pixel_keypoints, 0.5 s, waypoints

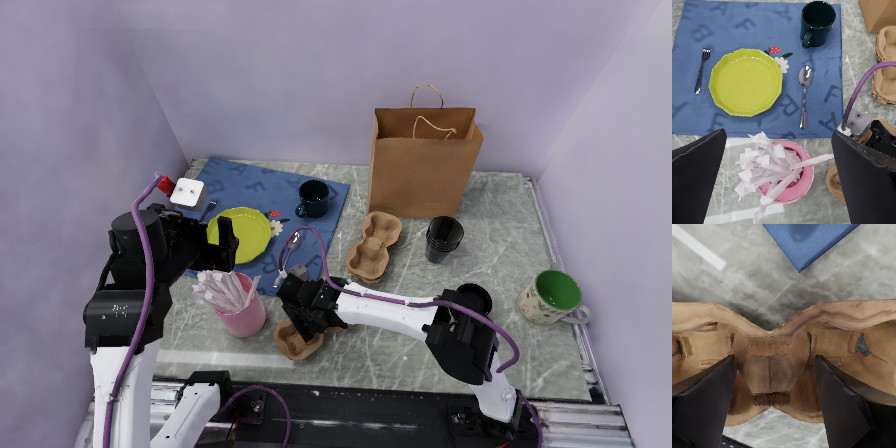R -44 243 923, -20 25 95, 80 -52 31, 64. L -231 23 694, 20 -49 85, 98 18 -13, 87. Camera 935, 0 -56 -83

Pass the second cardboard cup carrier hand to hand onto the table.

R510592467480621461507582473 L342576499404525500351511499
